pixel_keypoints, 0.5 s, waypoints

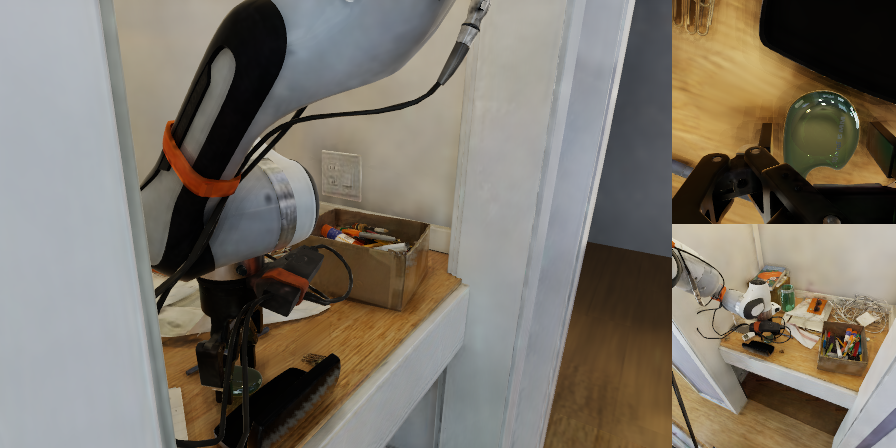R -134 213 613, 0 94 33, -23 32 -92, 70. Camera 413, 0 -94 -33

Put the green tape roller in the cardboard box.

R395615501409716472393751532
